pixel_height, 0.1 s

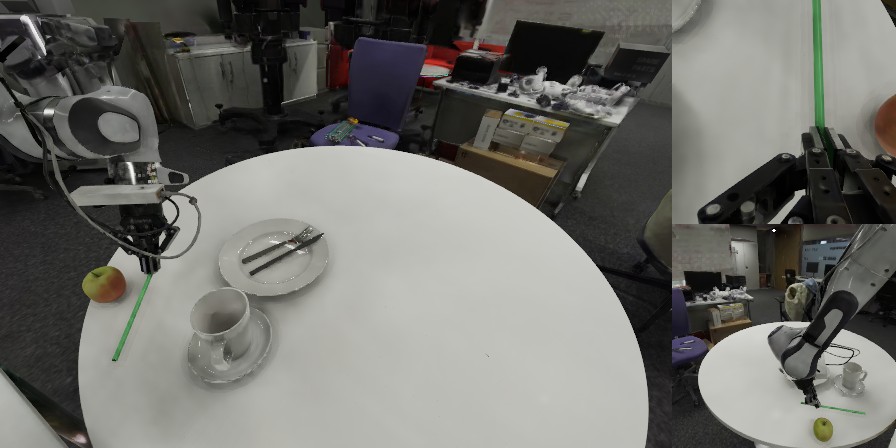R -374 456 403, 5 88 -48, -99 -2 -13, 7. Camera 511, 2 63 78, 100 -3 0

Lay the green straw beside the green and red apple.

R158276023495504498501
